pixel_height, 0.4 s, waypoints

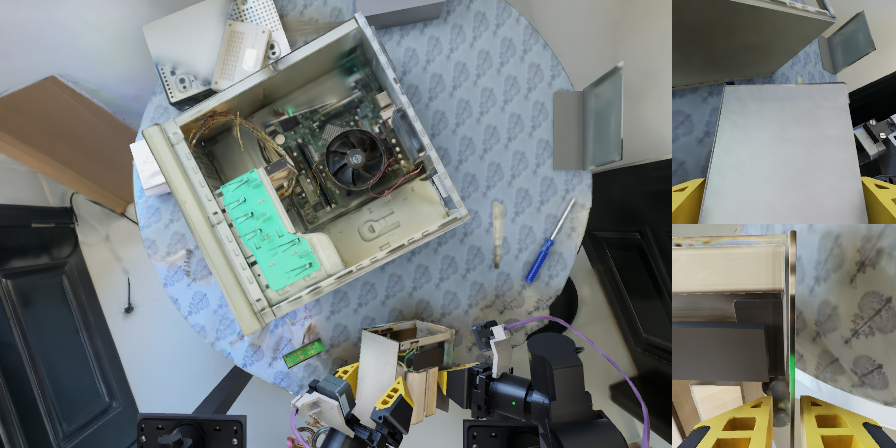R 140 728 -233, -76 65 4, 65 76 -4, 10. L 27 658 -216, 46 46 76, 75 -66 -6, 69. Camera 857, -5 100 1, 100 5 0

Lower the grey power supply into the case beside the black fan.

R469388145498495498499 L381378209504504504459
